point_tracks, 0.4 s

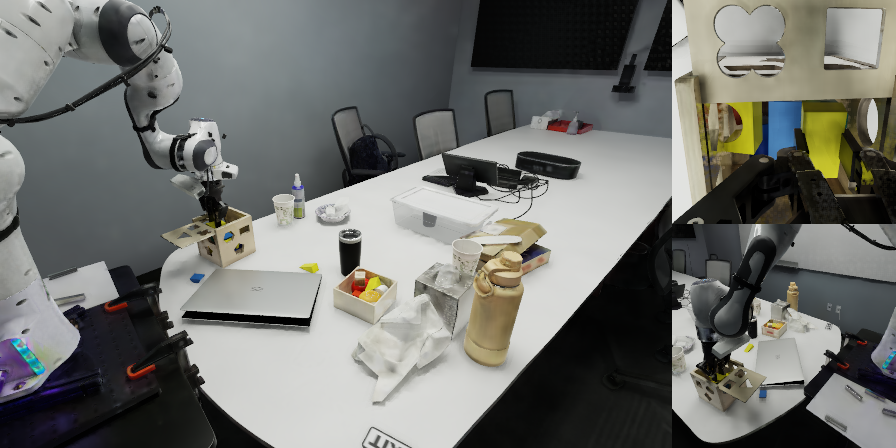R -410 -6 1185, -7 86 50, -78 -36 51, 29. Camera 639, -1 -90 -44
0: (211.4, 190.0, 1.125)
1: (219.5, 224.8, 1.173)
2: (210.9, 219.6, 1.197)

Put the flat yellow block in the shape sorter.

0: (211.7, 191.0, 1.128)
1: (217.0, 224.1, 1.184)
2: (213.5, 221.9, 1.194)
